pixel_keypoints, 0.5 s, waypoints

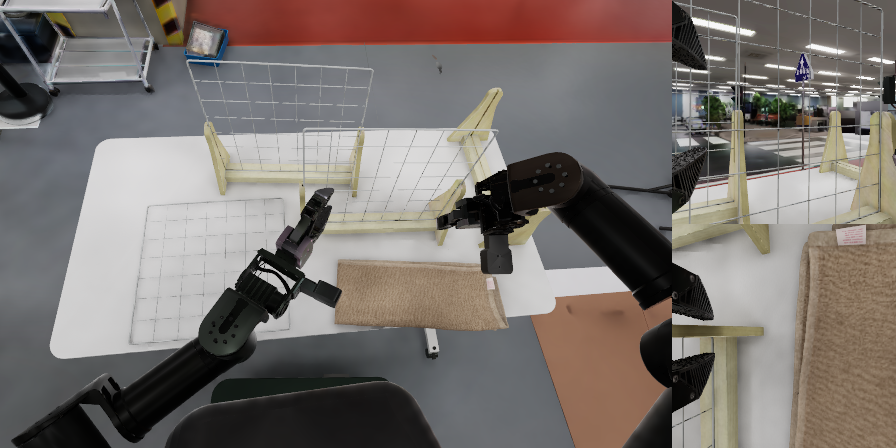R 277 4 874, -9 19 98, -100 2 -10, 32. L -11 -59 772, 50 -76 42, -7 45 89, 71. Camera 866, 7 -44 -89

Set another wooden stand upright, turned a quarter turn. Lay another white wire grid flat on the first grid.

R630468534621485530598486529 L476501523503455523506419518
